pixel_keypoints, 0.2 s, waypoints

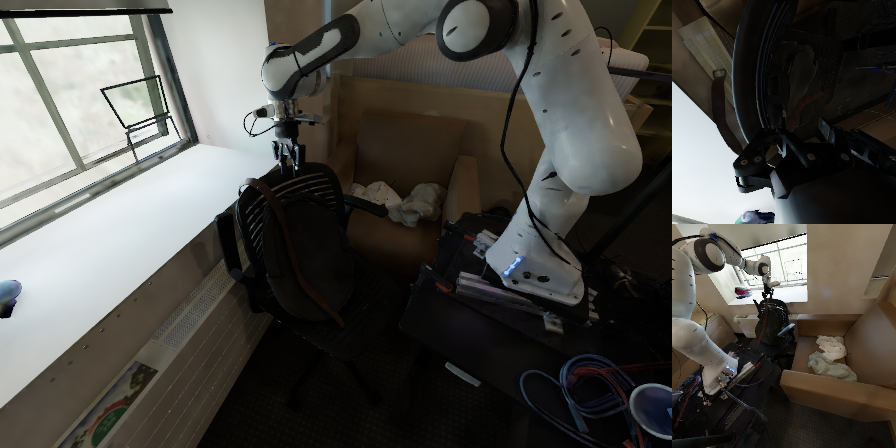R -147 -164 872, 2 89 45, 72 30 -63, 62. Camera 620, 2 -77 -64

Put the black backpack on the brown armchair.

R455381542451432535465438545
